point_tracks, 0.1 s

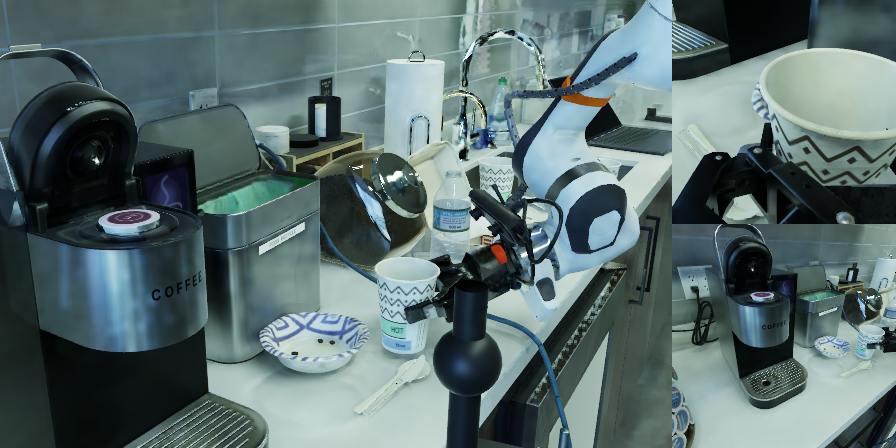R 88 110 995, -94 33 -10, -21 -31 93, 76. Camera 486, 0 -95 -31
0: (480.0, 274.6, 1.007)
1: (410.5, 318.7, 0.950)
2: (390.4, 290.0, 1.040)

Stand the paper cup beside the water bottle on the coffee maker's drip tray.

0: (482.1, 252.1, 0.989)
1: (412.0, 296.6, 0.932)
2: (391.3, 270.0, 1.023)
